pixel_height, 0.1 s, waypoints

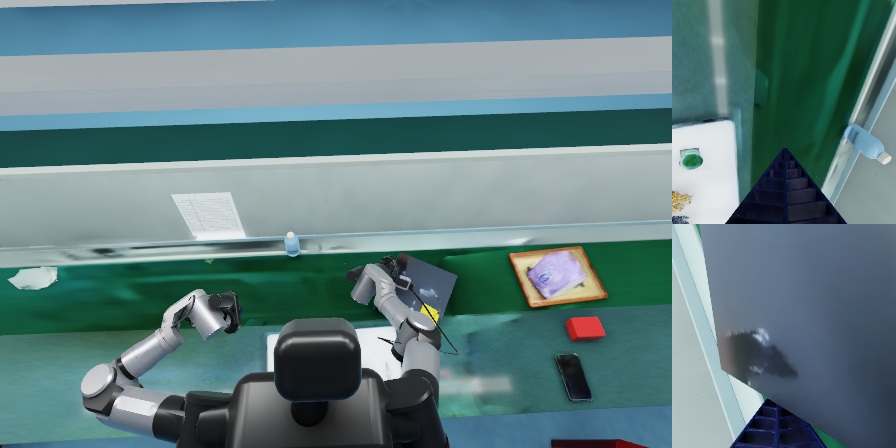R 210 1391 738, 45 71 55, -33 70 -64, 0. L -312 1239 504, 5 92 39, -19 -38 91, 0. Camera 1429, 0 83 56, 100 0 0

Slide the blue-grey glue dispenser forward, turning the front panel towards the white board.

R393267040500499500500 L240310190500500500500
